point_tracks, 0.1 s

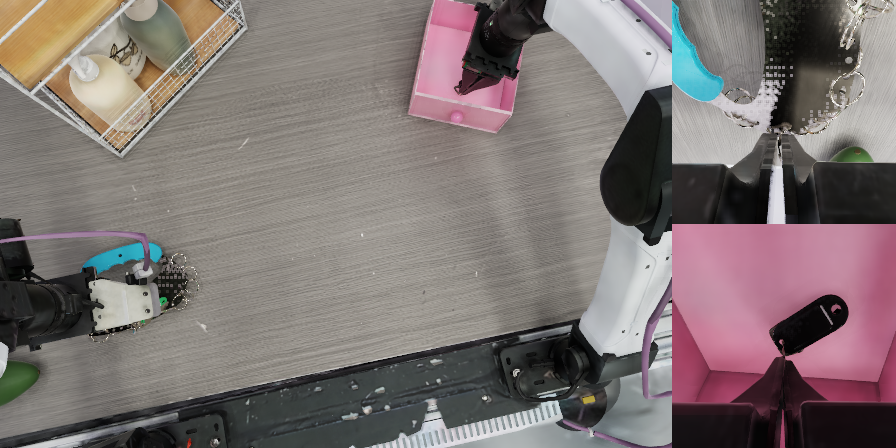R 208 -223 758, -12 6 99, 94 31 9, 2. L -368 120 660, -1 14 99, 21 97 -13, 2. Camera 745, 1 -17 -99
0: (501.9, 51.8, 0.639)
1: (460.7, 81.1, 0.757)
2: (473.5, 85.8, 0.759)
10: (12.1, 315.4, 0.542)
11: (70.5, 318.7, 0.659)
12: (68.3, 302.7, 0.662)

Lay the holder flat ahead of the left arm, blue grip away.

0: (503.5, 50.3, 0.632)
1: (461.9, 78.8, 0.750)
2: (473.6, 83.2, 0.752)
10: (22.3, 317.6, 0.564)
11: (76.9, 324.1, 0.680)
12: (75.5, 310.1, 0.683)
